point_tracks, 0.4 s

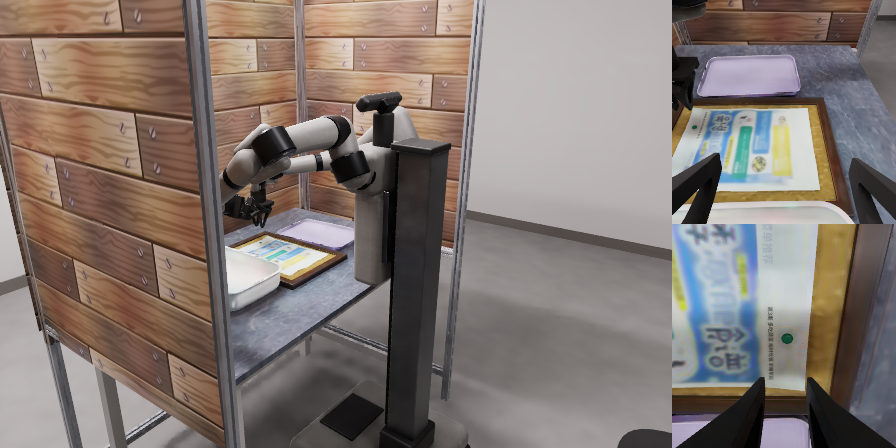R -284 0 1878, 0 94 34, -81 -20 55, 26. L -259 -52 1535, 60 6 80, 77 22 -59, 80. Base. Camera 739, 0 -94 -34
0: (258.1, 193.0, 1.837)
1: (264.2, 225.2, 1.865)
2: (255.2, 222.7, 1.890)
10: (219.9, 203.4, 1.439)
11: (262.1, 210.2, 1.505)
12: (240.0, 203.7, 1.564)
base: (0.000, 0.000, 0.000)

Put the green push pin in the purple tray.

0: (258.3, 194.3, 1.839)
1: (264.5, 226.4, 1.867)
2: (255.7, 224.0, 1.892)
10: (220.0, 203.4, 1.439)
11: (262.0, 210.2, 1.505)
12: (240.1, 203.7, 1.564)
